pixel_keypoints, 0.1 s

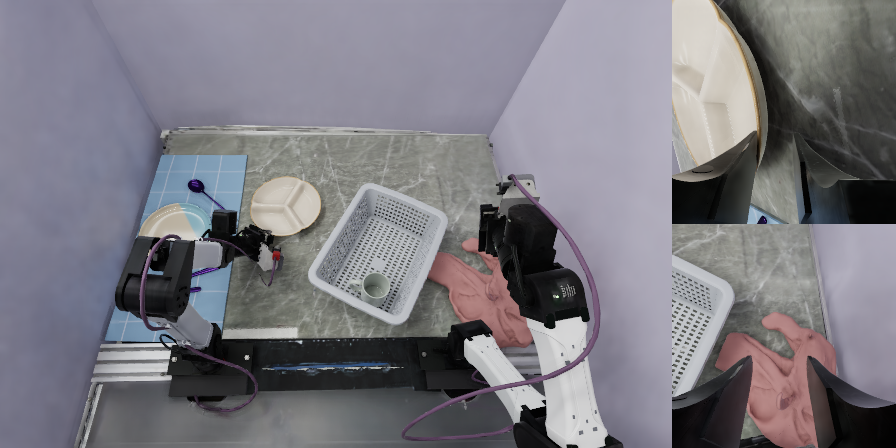R 339 8 760, 20 -50 84, 97 -3 -25, 45. L -196 38 1067, 65 -5 76, -20 95 24, 28. Camera 970, 2 -50 -86

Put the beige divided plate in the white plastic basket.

R674557500644506501682505499 L398525499433524496434515502
